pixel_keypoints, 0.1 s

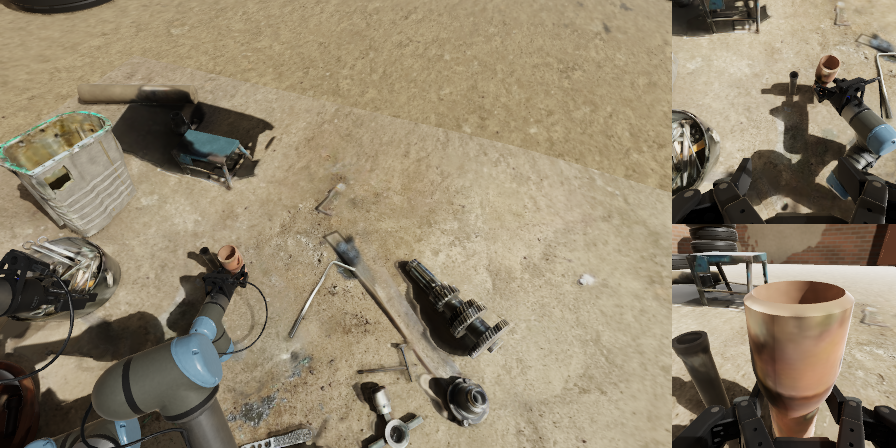R -387 163 1185, 6 -55 83, 100 5 -4, 65. L -642 168 784, 17 12 98, 93 32 -20, 87. Camera 1171, 0 -56 -83

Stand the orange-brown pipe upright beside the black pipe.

R388597502394563501405564503 L194606500266611499232586501
